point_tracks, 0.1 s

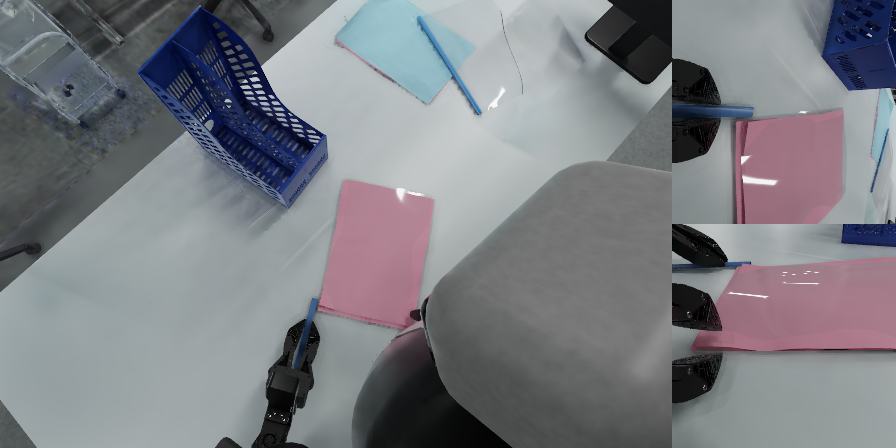R 179 200 817, -70 2 72, 69 29 66, 22. L -62 222 815, 21 -65 73, 97 25 -6, 12. Camera 860, 0 -22 -98
0: (470.3, 325.0, 0.730)
1: (412.6, 314.2, 0.803)
2: (423.0, 316.6, 0.830)
10: (291.2, 377.8, 0.728)
11: (314.6, 327.5, 0.815)
12: (300.6, 323.6, 0.816)

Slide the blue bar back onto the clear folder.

0: (470.2, 324.9, 0.730)
1: (412.4, 314.2, 0.803)
2: (423.1, 316.6, 0.831)
10: (292.0, 378.0, 0.728)
11: (312.8, 326.9, 0.815)
12: (304.0, 324.5, 0.816)
